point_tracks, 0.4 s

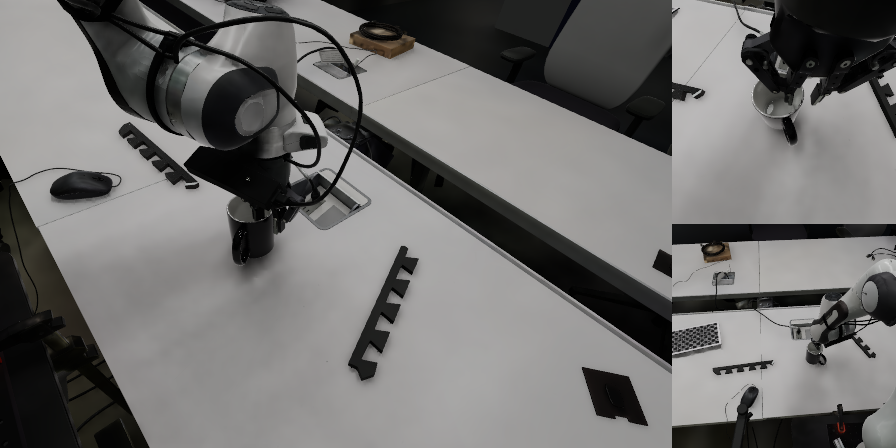R -119 -3 647, -10 70 71, 86 42 -29, 37. Camera 552, 10 -70 -71
0: (266.8, 167.9, 0.562)
1: (256.3, 215.8, 0.656)
2: (282.1, 229.3, 0.639)

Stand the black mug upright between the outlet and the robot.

0: (265.3, 167.4, 0.561)
1: (255.3, 215.8, 0.654)
2: (280.4, 229.2, 0.638)
